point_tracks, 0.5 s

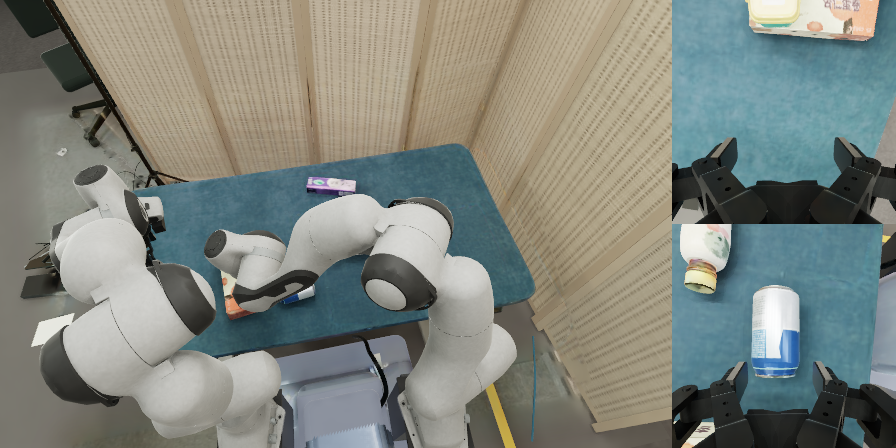R -172 185 1152, 32 43 85, 31 80 -52, 58. L -513 78 1084, 1 56 83, 36 77 -52, 85. Camera 1176, -2 -55 -83
0: (259.1, 273.2, 1.050)
1: (275.5, 274.8, 1.172)
2: (281.7, 297.7, 1.132)
10: (134.5, 228.5, 0.984)
11: (155.5, 267.4, 1.056)
12: (151.5, 237.2, 1.111)

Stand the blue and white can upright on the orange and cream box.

0: (256.4, 282.4, 1.101)
1: (277.5, 276.8, 1.225)
2: (285.7, 306.4, 1.169)
10: (134.6, 228.5, 0.984)
11: (155.6, 267.4, 1.056)
12: (151.6, 237.2, 1.111)
